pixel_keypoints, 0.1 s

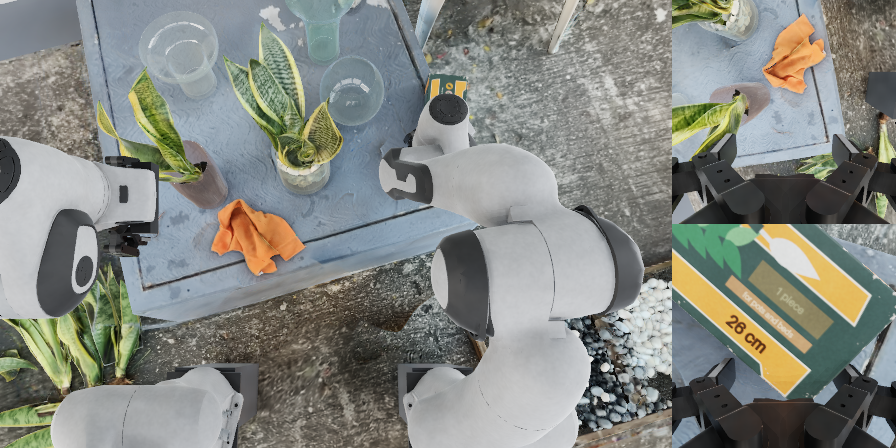R 215 -140 1135, 4 20 98, 54 82 -19, 85. L -308 -22 730, 2 7 100, 2 100 -7, 85. Camera 1406, -2 -26 -96

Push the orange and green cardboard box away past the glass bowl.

R592383507572386506595435506
